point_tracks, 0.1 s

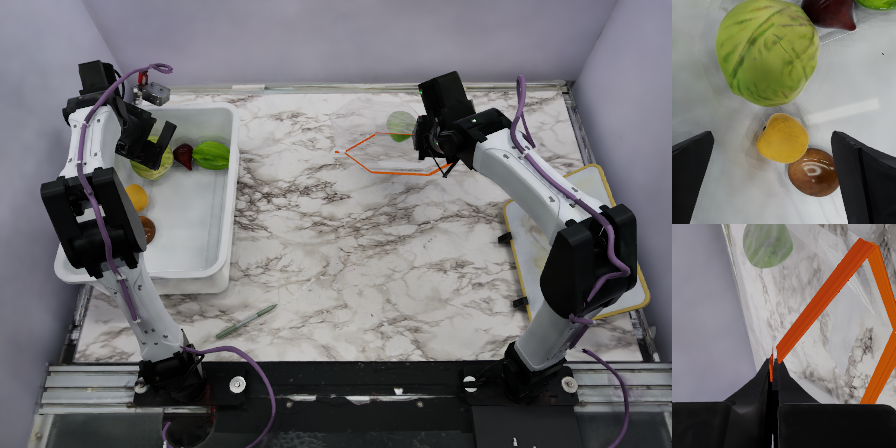R 165 -171 962, 7 -19 98, -5 98 19, 2. L -420 -150 1053, -2 0 100, 91 41 2, 90. Camera 970, -2 -50 -87
0: (428.1, 136.2, 0.844)
1: (421.5, 129.8, 0.960)
2: (420.5, 141.1, 0.964)
10: (113.5, 144.0, 0.933)
11: (161.5, 163.9, 1.054)
12: (113.9, 142.8, 1.052)

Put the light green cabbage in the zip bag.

0: (428.1, 136.2, 0.844)
1: (421.5, 130.3, 0.960)
2: (420.6, 140.8, 0.964)
10: (115.5, 147.6, 0.952)
11: (162.1, 165.9, 1.074)
12: (115.2, 143.9, 1.070)
